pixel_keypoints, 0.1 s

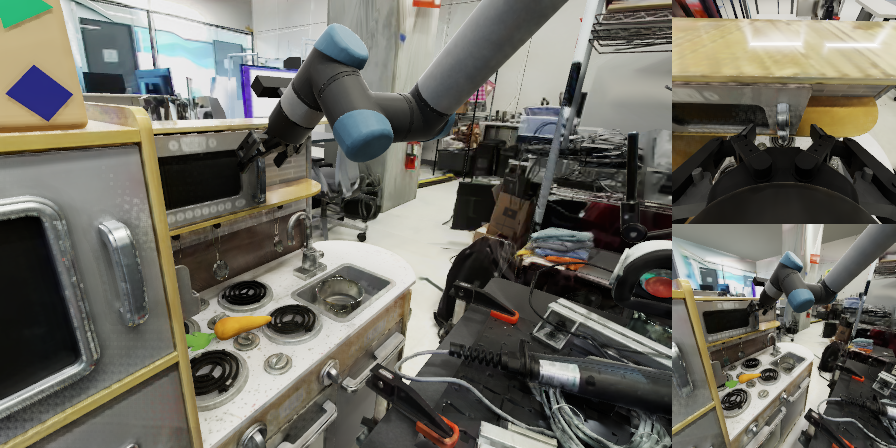R -153 -119 679, -58 49 65, 62 -26 74, 85. Camera 473, 3 -94 -35

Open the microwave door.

R454353500412416523437410479
